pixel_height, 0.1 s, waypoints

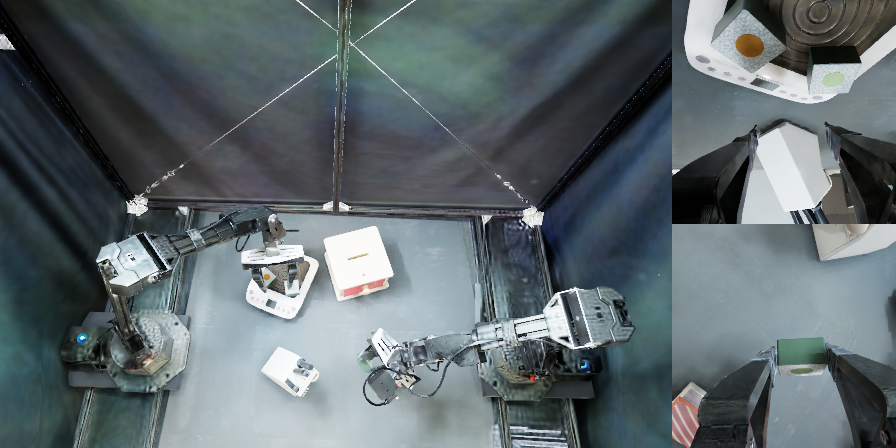R 100 1167 191, -61 79 -2, -60 -44 67, 36. L -124 1153 377, 7 88 -47, 99 1 16, 49. Camera 1254, 2 90 44, 100 -2 0

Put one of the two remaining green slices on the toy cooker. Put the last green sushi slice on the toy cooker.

R339325113527494483488 L241296141500501501501
